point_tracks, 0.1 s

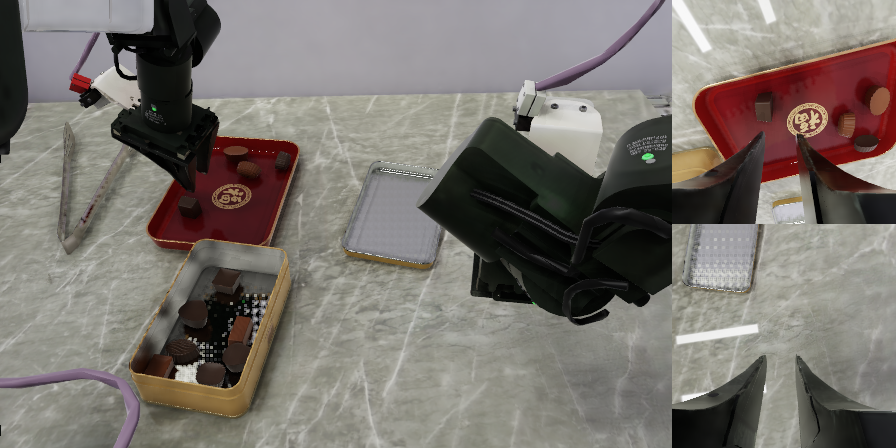R 159 36 512, 14 -12 98, 99 8 -13, 27. L -193 -67 736, -24 57 79, 33 -72 62, 32. Camera 516, -2 -73 -68
0: (537.9, 295.6, 0.394)
1: (483.4, 260.7, 0.515)
2: (535.9, 265.1, 0.509)
10: (193.1, 106.4, 0.641)
11: (199.1, 160.3, 0.752)
12: (179.6, 186.7, 0.719)

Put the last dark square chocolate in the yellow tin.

0: (537.9, 295.5, 0.394)
1: (483.9, 260.6, 0.515)
2: (535.3, 265.0, 0.509)
10: (188.9, 110.0, 0.643)
11: (190.5, 164.5, 0.751)
12: (172.6, 190.8, 0.718)
